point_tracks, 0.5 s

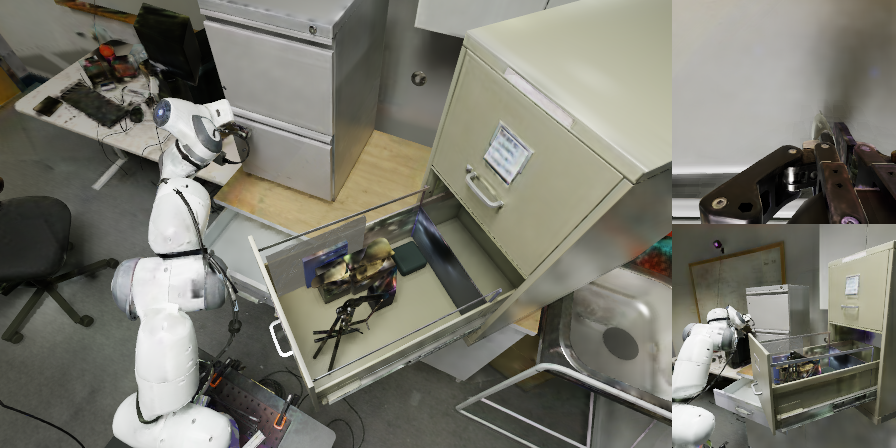R -296 -307 1212, 38 -11 92, -84 -45 30, 0. Camera 1117, 0 -57 -82
0: (223.1, 127.1, 1.102)
1: (249.4, 133.1, 1.209)
2: (244.8, 130.8, 1.215)

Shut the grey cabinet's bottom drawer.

0: (227.0, 120.6, 1.119)
1: (252.9, 126.0, 1.226)
2: (248.2, 123.9, 1.232)
